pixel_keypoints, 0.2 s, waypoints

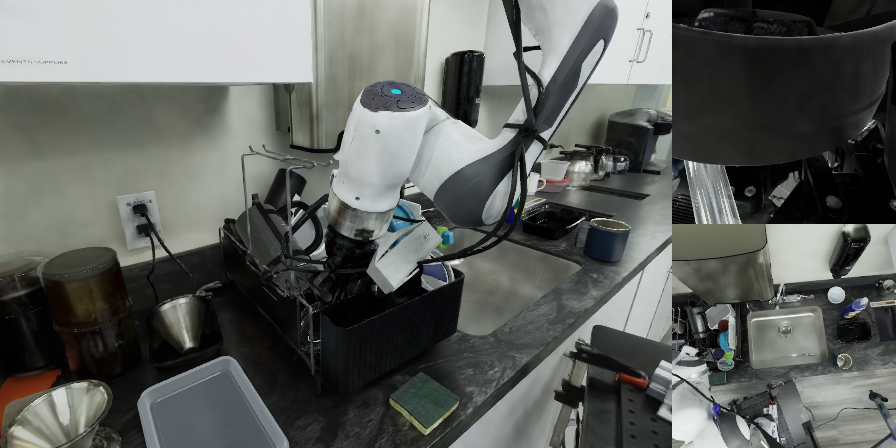R -4 120 597, -19 75 64, -64 40 -66, 21. Camera 446, -1 -94 -35

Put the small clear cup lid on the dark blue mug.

R508542510505606510486628507
